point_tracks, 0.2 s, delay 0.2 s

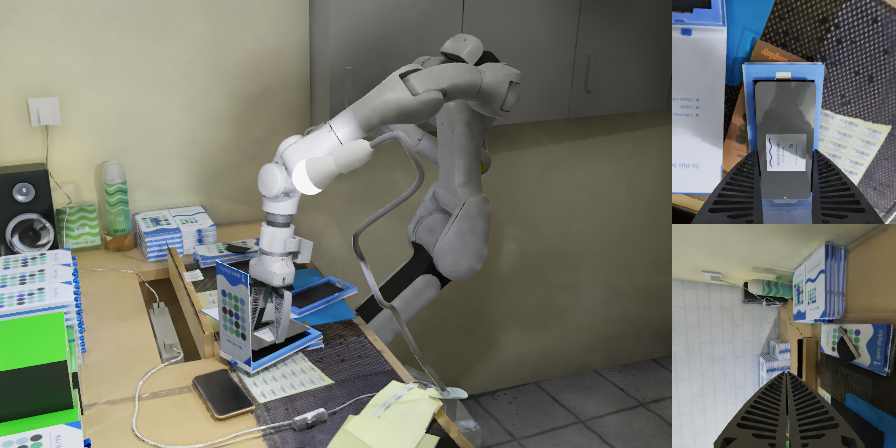R -171 -166 2066, -87 47 -17, 36 82 44, 0. L -148 232 1584, -12 97 21, 72 23 -65, 69. Camera 820, 0 -94 -34
0: (312.7, 146.5, 2.087)
1: (274.5, 162.6, 2.062)
2: (277.3, 168.6, 2.071)
10: (273.4, 277.8, 1.558)
11: (281.8, 337.1, 1.555)
12: (254.8, 323.9, 1.612)

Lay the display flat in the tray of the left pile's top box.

0: (312.7, 146.5, 2.087)
1: (274.6, 162.6, 2.062)
2: (277.3, 168.6, 2.070)
10: (271.9, 281.1, 1.560)
11: (279.5, 340.0, 1.558)
12: (253.8, 327.2, 1.614)
